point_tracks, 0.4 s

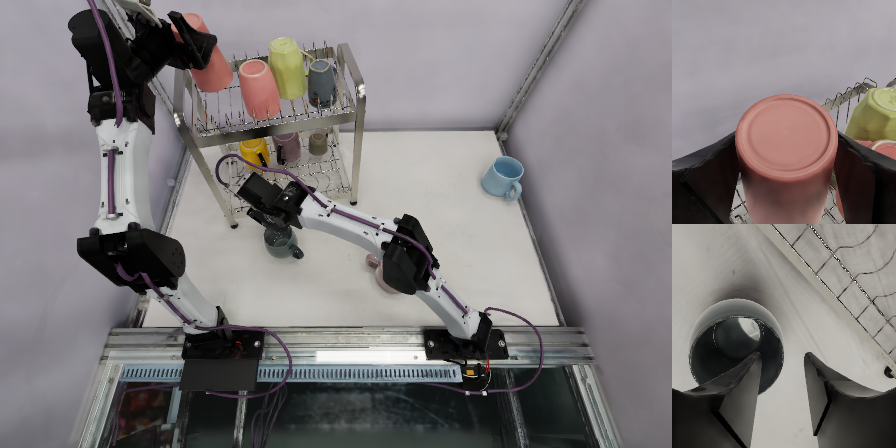R -151 -13 849, -33 -3 94, 55 -82 16, 37. L -282 -383 624, 42 -84 35, 91 36 -23, 69. Camera 848, -2 -50 -87
0: (288.8, 220.1, 0.735)
1: (274.6, 227.7, 0.844)
2: (286.7, 210.7, 0.853)
10: (158.4, 73.2, 0.582)
11: (213.4, 38.1, 0.614)
12: (178.0, 28.5, 0.634)

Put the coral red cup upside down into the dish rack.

0: (290.2, 223.8, 0.771)
1: (277.7, 231.9, 0.880)
2: (289.1, 215.0, 0.890)
10: (171.3, 84.3, 0.615)
11: (216.8, 52.8, 0.660)
12: (198.9, 47.9, 0.671)
